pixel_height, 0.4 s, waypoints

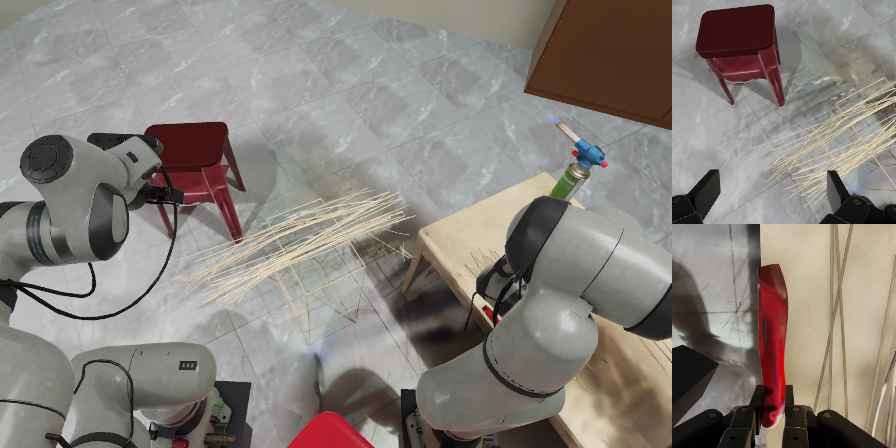R 495 1096 379, 0 100 0, 89 0 46, 20. L -372 709 540, 1 87 49, 100 1 -3, 88. Camera 1124, 1 83 56, 100 -2 0

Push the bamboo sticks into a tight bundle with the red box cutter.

R510338021500498500480
